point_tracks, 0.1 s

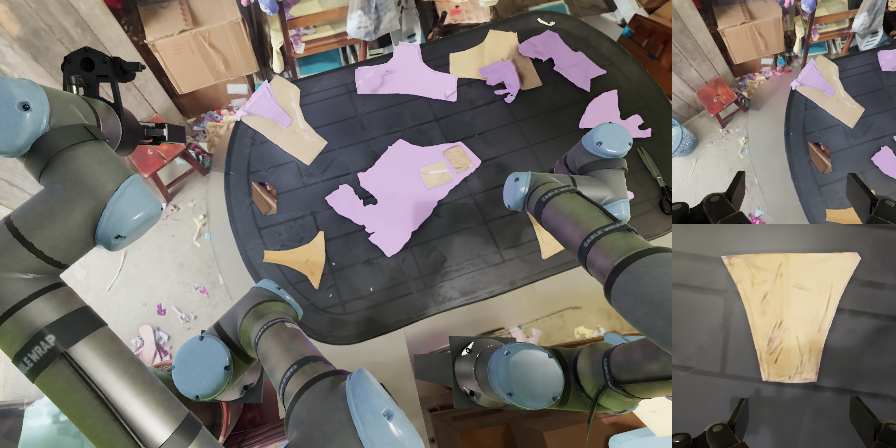R 539 -61 1040, 6 32 95, -89 45 -9, 86. L -315 -149 674, 0 -15 99, 100 0 0, 87. Camera 1026, 0 -32 -95
0: (561.6, 182.0, 0.926)
1: (556.5, 192.2, 1.045)
2: (522.8, 209.8, 1.035)
10: (113.6, 131.3, 0.555)
11: (184.0, 137.1, 0.674)
12: (121.2, 136.9, 0.673)

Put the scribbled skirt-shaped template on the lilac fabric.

0: (564.6, 191.8, 0.943)
1: (559.4, 200.7, 1.061)
2: (526.1, 218.2, 1.051)
